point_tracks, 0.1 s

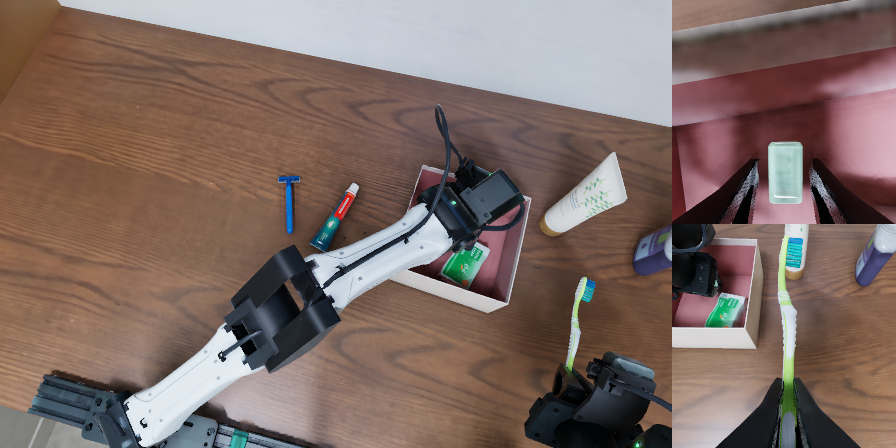R 292 192 545, 25 -44 86, 94 32 -11, 8. L 208 -14 788, 22 -10 97, 88 45 -15, 36. Camera 760, 0 -34 -94
0: (591.0, 462.7, 0.442)
1: (555.2, 371.5, 0.547)
2: (577.6, 379.5, 0.544)
10: (452.2, 223.2, 0.671)
11: (463.8, 223.5, 0.783)
12: (435.8, 209.8, 0.792)

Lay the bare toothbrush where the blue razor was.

0: (591.0, 462.7, 0.442)
1: (557.7, 372.4, 0.547)
2: (575.1, 378.6, 0.544)
10: (457.0, 215.9, 0.639)
11: (471.0, 215.8, 0.749)
12: (441.0, 201.5, 0.759)
